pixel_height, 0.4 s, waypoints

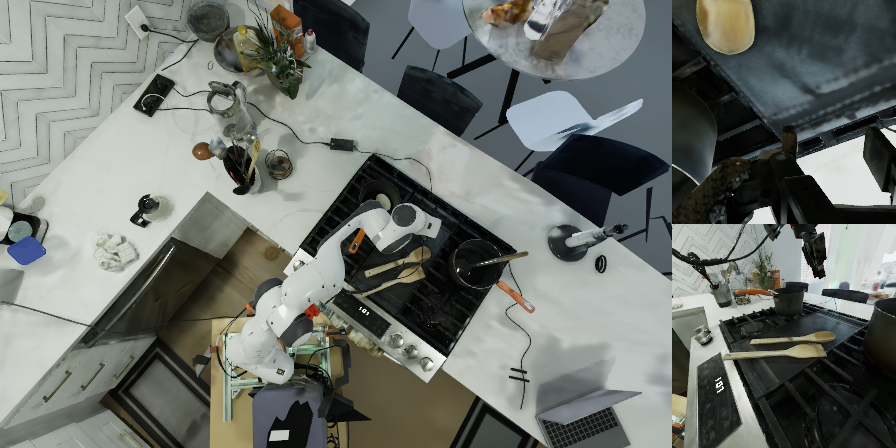R 326 1273 309, 37 92 13, -36 1 93, 43. Camera 1491, 0 97 24, 100 0 0

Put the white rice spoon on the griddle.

R378206200484487537499
